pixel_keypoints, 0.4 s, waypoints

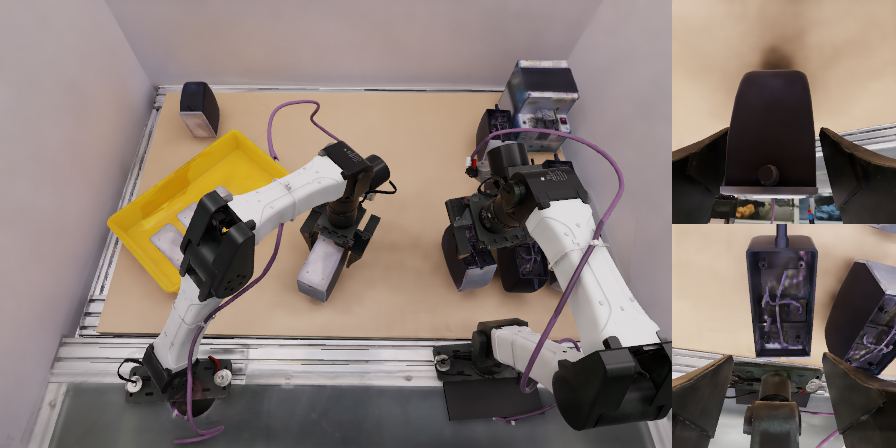R 275 43 756, -4 22 97, 98 -17 8, 84. L -9 59 838, -4 52 85, 90 39 -19, 79. Camera 842, -1 -47 -88

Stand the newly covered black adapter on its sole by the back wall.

R672514499619538501668524500 L496499499516563492471534495
